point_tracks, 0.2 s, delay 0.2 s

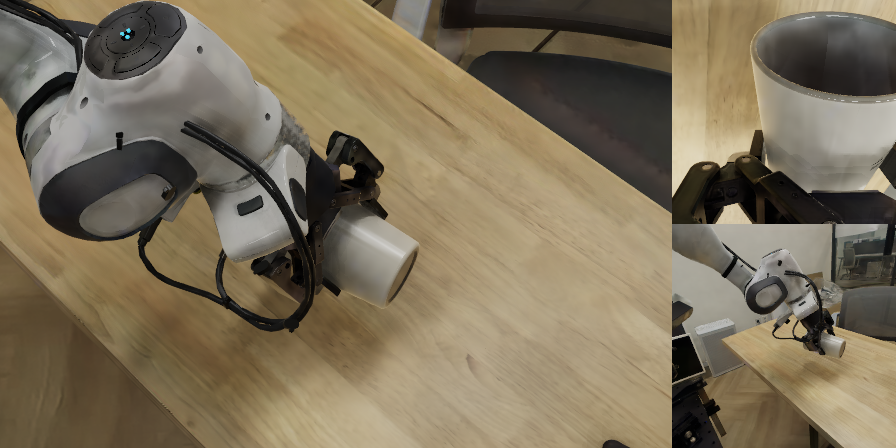R 17 25 954, 44 43 79, 51 -84 17, 76. Camera 894, 0 -56 -83
0: (293.0, 192.0, 0.859)
1: (327.8, 295.5, 0.946)
2: (381.2, 207.3, 0.962)

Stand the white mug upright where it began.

0: (295.2, 191.0, 0.859)
1: (341.3, 275.6, 0.949)
2: (371.9, 224.5, 0.958)
